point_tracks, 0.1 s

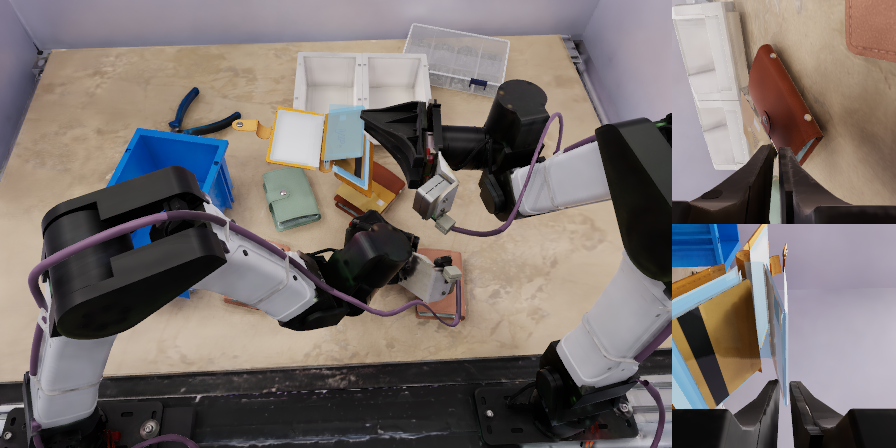R 45 -136 673, -100 -6 4, 0 -54 -84, 7. L 61 -6 770, 42 -45 79, -9 85 53, 3. Camera 702, 0 -53 -85
0: (458.2, 128.2, 0.669)
1: (368.8, 130.8, 0.685)
2: (369.8, 116.9, 0.662)
10: (343.6, 258.7, 0.675)
11: (374.0, 226.3, 0.776)
12: (375.9, 213.7, 0.764)

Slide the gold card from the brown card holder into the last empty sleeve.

0: (458.2, 128.2, 0.669)
1: (368.9, 129.7, 0.683)
2: (369.8, 118.2, 0.664)
10: (342.5, 256.7, 0.662)
11: (374.4, 222.1, 0.761)
12: (375.7, 210.9, 0.750)
